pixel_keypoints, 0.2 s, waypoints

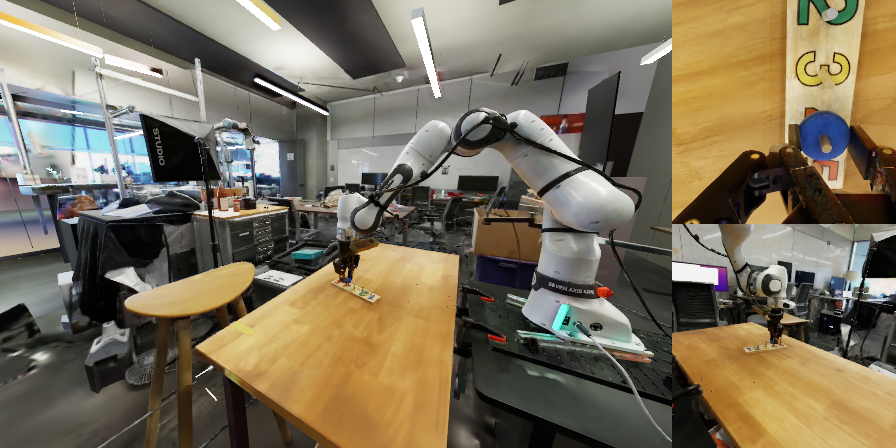R 43 222 894, -2 98 20, -72 13 -69, 37. Camera 442, 1 -98 -20

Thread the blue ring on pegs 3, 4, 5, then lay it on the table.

R511543503512583489509585518
